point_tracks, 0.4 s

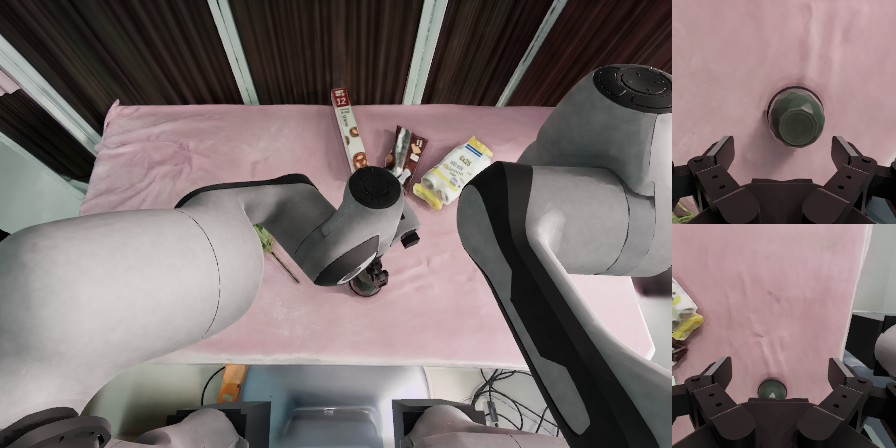R 264 23 588, 5 41 91, 7 91 -42, 85. L 61 79 767, 3 39 92, 41 83 -37, 85. Camera 857, -3 -40 -91
0: (528.4, 204.2, 0.479)
1: (488.8, 209.6, 0.610)
2: (505.0, 268.7, 0.566)
10: (367.2, 241.3, 0.657)
11: (375.4, 282.5, 0.748)
12: (353.9, 239.8, 0.787)

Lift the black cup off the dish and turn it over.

10: (371.8, 257.1, 0.711)
11: (379.2, 294.2, 0.801)
12: (358.8, 253.8, 0.840)
